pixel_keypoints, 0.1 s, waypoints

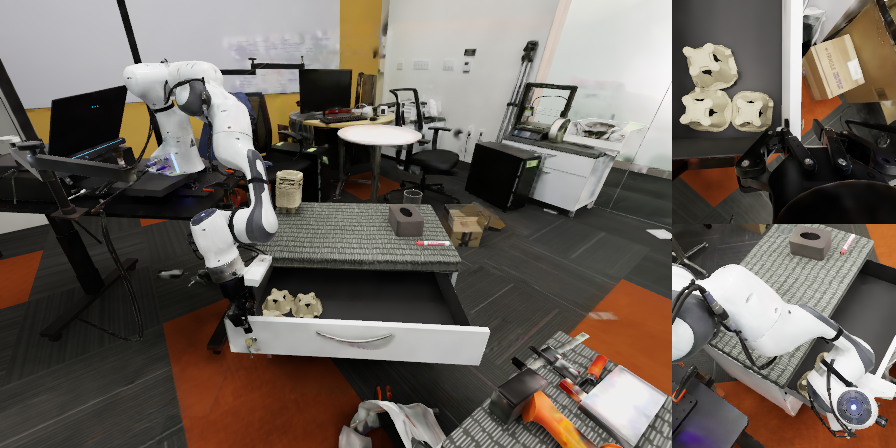R -246 290 856, 26 91 34, -5 36 -93, 46. Camera 598, 0 -88 -47

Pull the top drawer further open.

R401601497419642493413662502
